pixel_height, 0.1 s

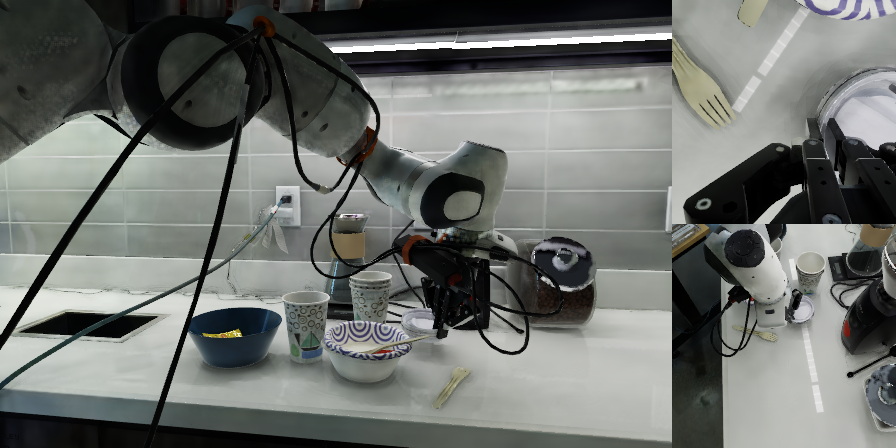R 194 270 744, -11 96 27, -47 -29 83, 10. Camera 324, 0 10 100, 100 0 0

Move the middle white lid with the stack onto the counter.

R442335040502508501491
